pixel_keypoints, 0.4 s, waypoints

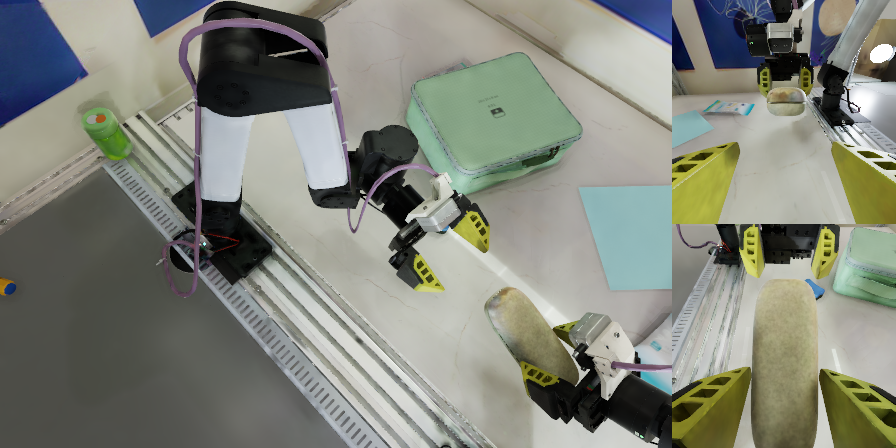R 272 166 562, -53 -30 79, 76 -59 27, 62. L 175 59 607, 64 73 -24, -76 58 -28, 85. Camera 692, 1 -43 -90

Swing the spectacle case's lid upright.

R806779498687720498724660497 L565473502597596504646532502
